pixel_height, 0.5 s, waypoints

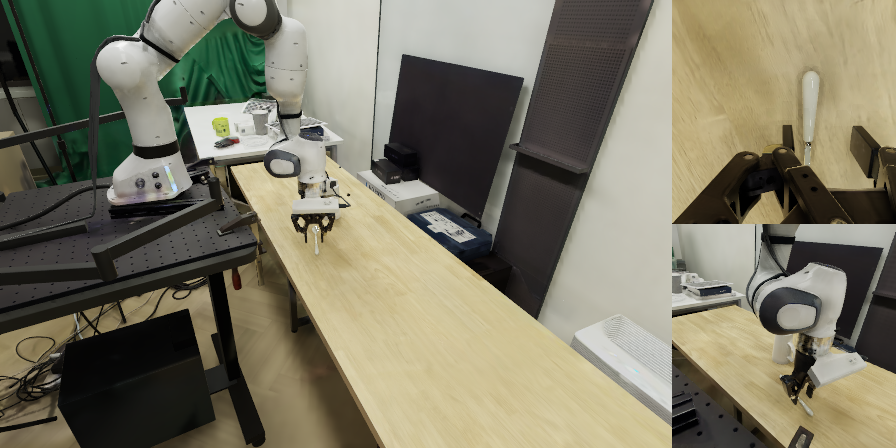R -74 650 1053, 0 100 0, -100 0 -7, 45. Camera 685, 0 49 87, 100 0 0

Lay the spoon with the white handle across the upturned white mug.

R316243016500501500499
